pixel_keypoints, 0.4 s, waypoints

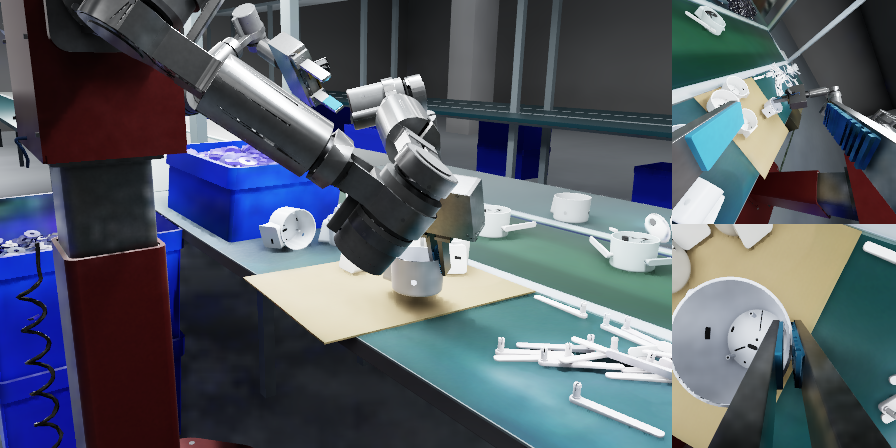R 167 64 990, 21 78 59, 83 18 -53, 6. L -13 -269 1263, 57 52 -64, -31 -58 -75, 73. Camera 389, 0 -97 -25

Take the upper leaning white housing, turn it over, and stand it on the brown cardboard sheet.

R595482505598568503609573507 L462270500486275498501330502
